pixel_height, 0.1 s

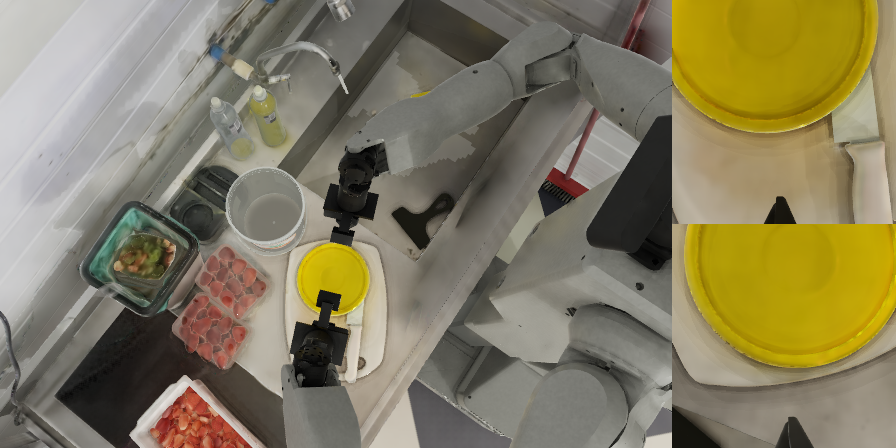R 24 1181 252, -9 91 -41, -97 1 23, 0. L -21 1179 43, 12 91 40, 97 -2 -24, 0. Camera 1499, 0 98 21, 100 0 0

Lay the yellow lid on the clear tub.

R346229302500500500500 L324325305501500502500
